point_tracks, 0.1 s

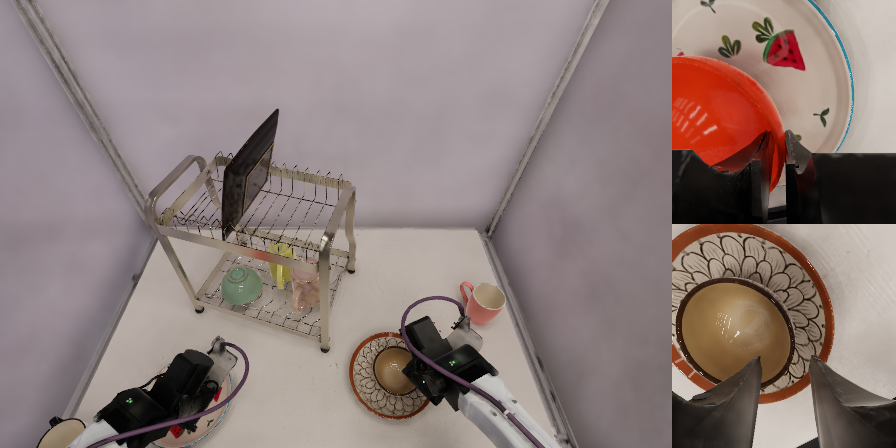R 187 337 733, 20 32 93, 71 61 -36, 33. L -303 396 742, 2 27 96, 85 51 -16, 7. Camera 877, 0 -69 -72
0: (424.0, 386.0, 0.622)
1: (412.2, 369.8, 0.743)
2: (431.8, 388.7, 0.723)
10: (171.1, 419.7, 0.626)
11: (202.7, 407.8, 0.740)
12: (193.3, 400.6, 0.744)

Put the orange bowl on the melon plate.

0: (424.0, 386.0, 0.622)
1: (412.3, 369.8, 0.743)
2: (431.8, 388.7, 0.723)
10: (175.1, 420.1, 0.642)
11: (204.1, 405.5, 0.757)
12: (197.1, 400.2, 0.760)
